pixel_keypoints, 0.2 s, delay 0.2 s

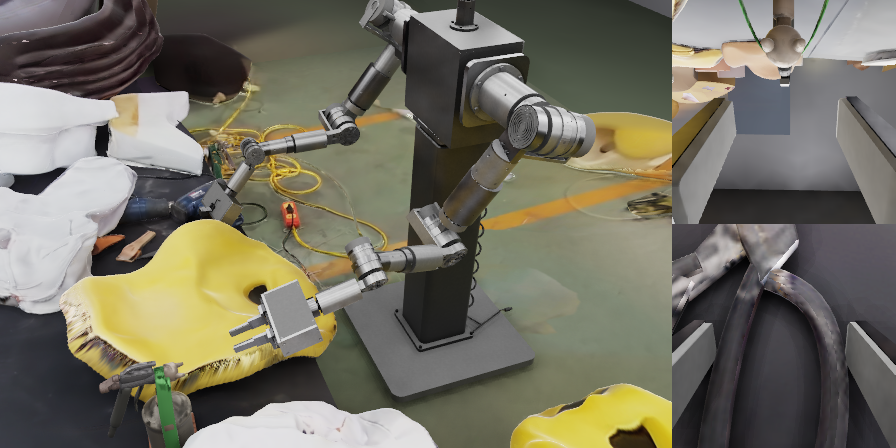R -416 32 2143, -58 80 16, -48 -50 72, 51. L -196 231 1395, -92 38 -9, 30 54 -78, 39. Camera 1597, 0 -83 -56

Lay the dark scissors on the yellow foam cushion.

R387466502366514507362507493 L458638501405686503400659500
